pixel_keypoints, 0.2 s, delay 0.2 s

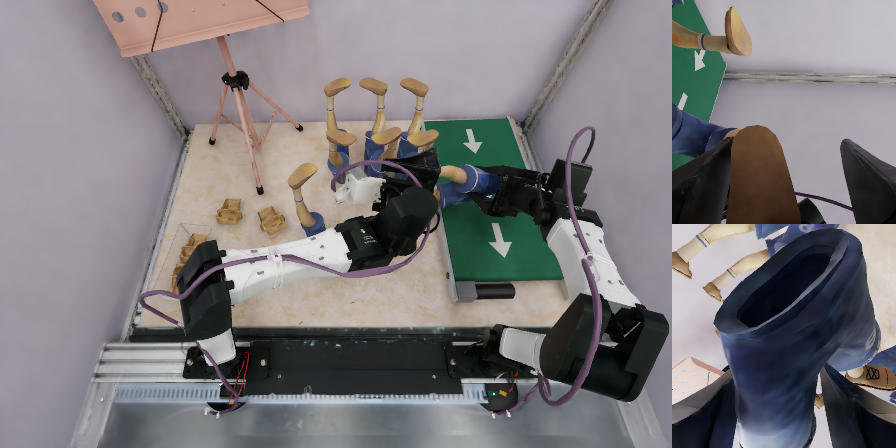R 325 -98 786, -38 -41 83, -23 91 34, 59. L 169 -110 670, 17 -80 58, 5 -58 -81, 76. Camera 860, -4 -50 -87

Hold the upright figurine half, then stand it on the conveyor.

R686460487645418492639441477 L558518507570421518550472516
